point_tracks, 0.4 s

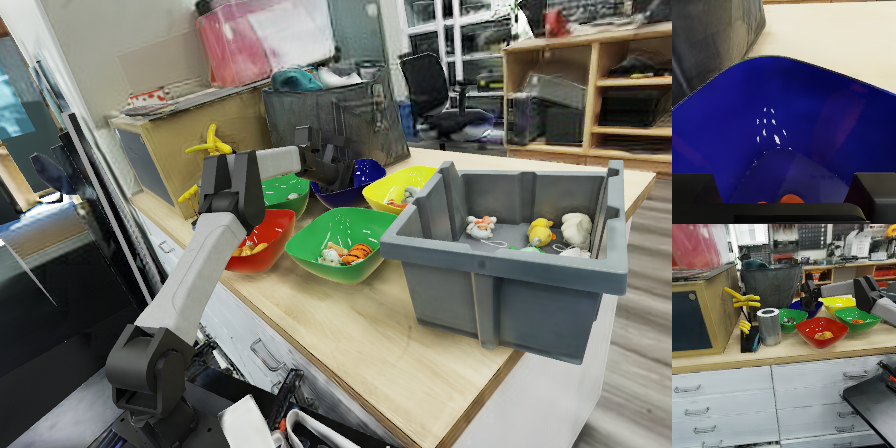R 35 -73 1018, 67 12 73, 69 26 -68, 33. Camera 437, -22 -86 -46
0: (318.0, 189.5, 0.930)
1: (342.0, 195.7, 1.036)
2: (355.5, 199.7, 1.000)

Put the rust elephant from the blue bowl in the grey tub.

0: (312.3, 168.7, 0.900)
1: (338.4, 174.2, 1.004)
2: (351.1, 177.7, 0.972)
